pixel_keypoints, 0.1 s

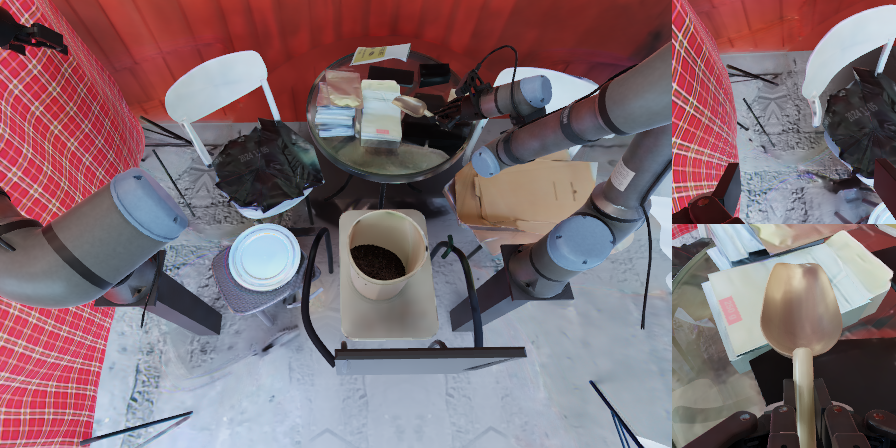R 299 -325 1130, -61 -3 79, 50 -78 37, 14. L -632 -377 812, 1 -7 100, 100 0 -1, 87. Camera 1004, -1 -43 -90

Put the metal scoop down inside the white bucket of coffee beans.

R635321485597338488600331484 L162205500237243500187243500
